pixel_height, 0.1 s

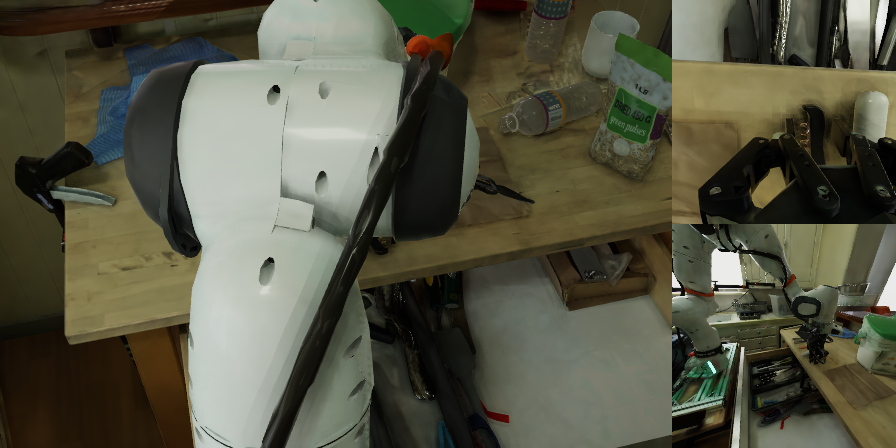R 56 847 742, 0 100 -1, -96 0 -28, 42. Camera 860, 0 74 67, 100 0 0

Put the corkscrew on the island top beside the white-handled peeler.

R377238012500499500499
